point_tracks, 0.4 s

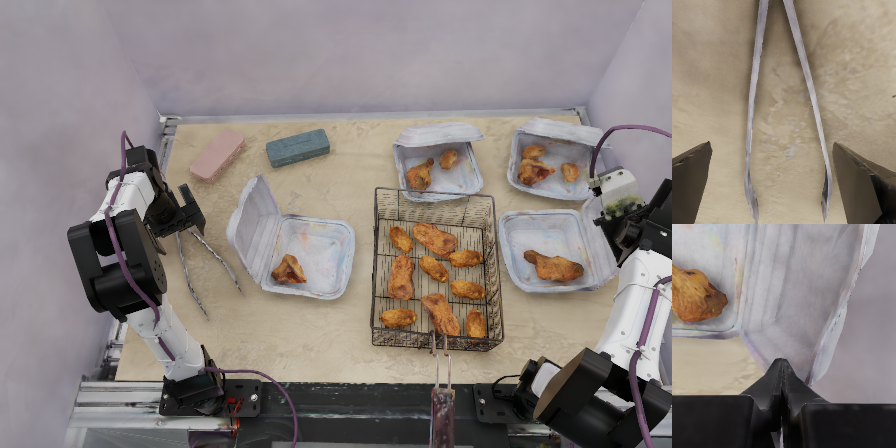R 528 38 856, 30 -13 95, 86 -40 -32, 0. L -353 34 1069, -4 34 94, 86 -47 21, 87. Camera 986, -5 -50 -87
0: (647.8, 257.7, 0.742)
1: (620.3, 246.8, 0.859)
2: (631.9, 242.6, 0.853)
10: (165.2, 220.7, 0.956)
11: (202.4, 228.2, 1.080)
12: (158.8, 250.4, 1.057)

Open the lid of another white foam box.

0: (658.3, 258.4, 0.740)
1: (625.7, 248.4, 0.858)
2: (637.3, 244.3, 0.853)
10: (168.9, 220.0, 0.966)
11: (206.4, 229.2, 1.088)
12: (163.4, 252.6, 1.064)
